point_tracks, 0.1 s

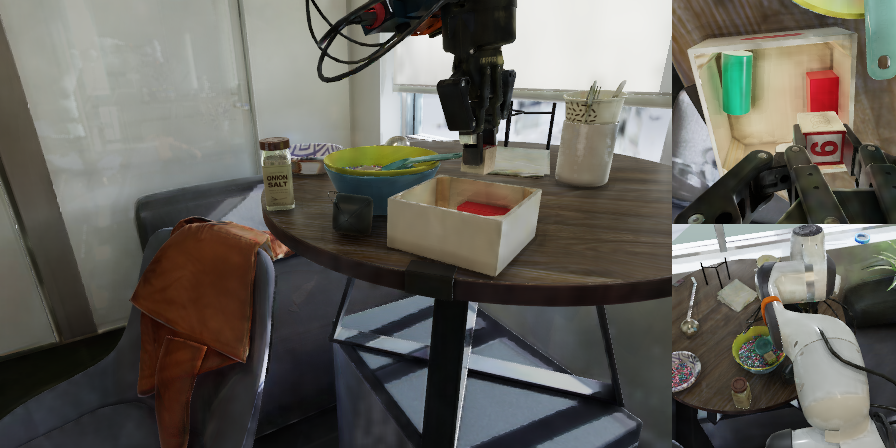R 169 -84 486, 12 94 32, 70 -31 64, 30. Camera 215, -5 -93 -37
0: (478.3, 42.7, 0.448)
1: (469.0, 156.9, 0.470)
2: (489.3, 148.6, 0.502)

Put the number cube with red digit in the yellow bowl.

0: (447.1, 34.2, 0.482)
1: (445.0, 139.0, 0.512)
2: (455.3, 136.6, 0.523)
